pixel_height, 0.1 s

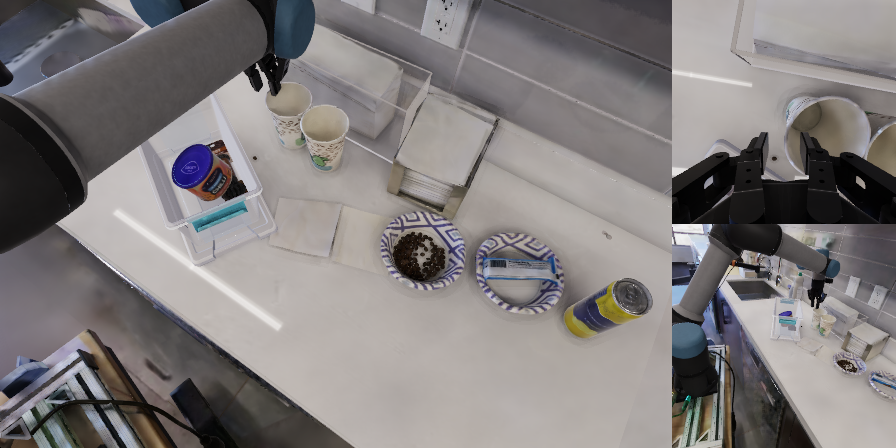R -129 590 591, 10 99 -4, 91 -11 -41, 30. Camera 725, 0 89 45, 100 0 0

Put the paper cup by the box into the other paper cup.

R268092115500500500470
